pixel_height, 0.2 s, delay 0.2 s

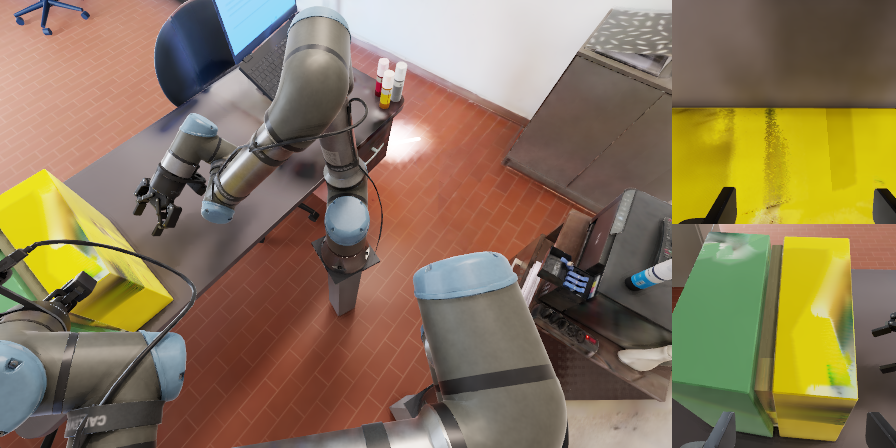R -456 528 137, -55 71 44, 63 0 78, 87. L -502 774 413, -55 58 -59, 73 -1 -68, 88. Camera 881, 0 88 47, 100 0 0

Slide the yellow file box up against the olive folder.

done
